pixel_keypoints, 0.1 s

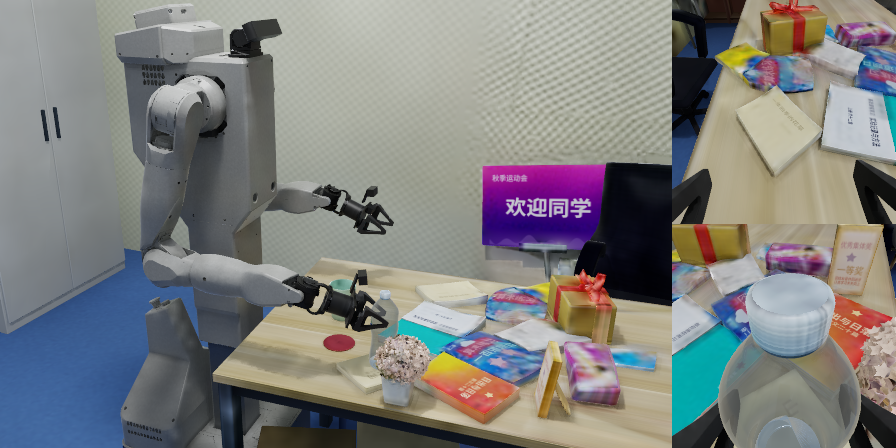R 118 240 1661, 94 31 12, 1 34 -94, 64. L 162 9 2097, 87 45 -19, -35 32 -88, 89. Camera 948, 0 -94 -34

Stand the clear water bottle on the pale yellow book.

R502620500545626507548656492 L518481499
